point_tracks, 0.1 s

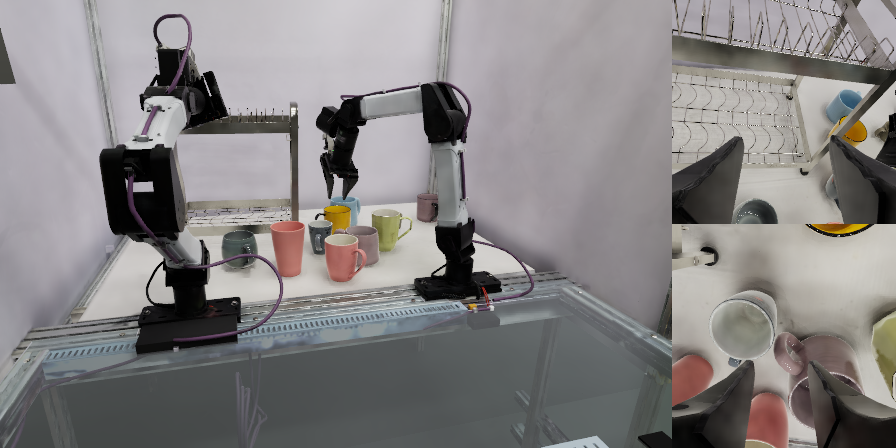R 1 -87 1204, -21 73 65, 95 1 30, 40. L -300 -261 1004, 3 -29 96, 96 -27 -11, 60. Camera 469, 0 -95 -31
0: (345.8, 159.0, 1.127)
1: (326.4, 193.4, 1.195)
2: (346.3, 194.0, 1.213)
10: (193.6, 117.9, 0.889)
11: (226.7, 110.4, 1.000)
12: (195.8, 120.3, 1.008)

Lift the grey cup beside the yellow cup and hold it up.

0: (341.1, 161.8, 1.127)
1: (323.8, 197.3, 1.194)
2: (343.8, 197.3, 1.211)
10: (192.9, 118.0, 0.888)
11: (226.2, 110.3, 0.998)
12: (195.0, 119.4, 1.006)
